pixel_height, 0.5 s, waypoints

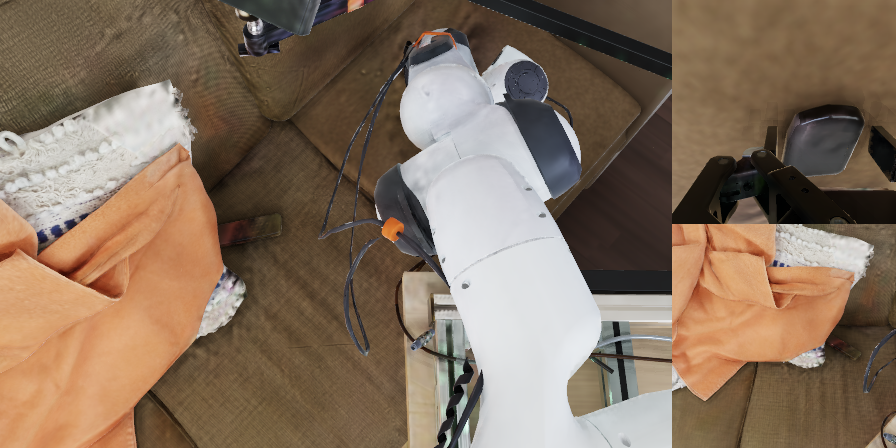R 249 1261 714, -8 92 39, -97 1 -24, 69. Camera 1424, 0 93 36, 100 0 0

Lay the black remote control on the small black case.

R444115203505479470499
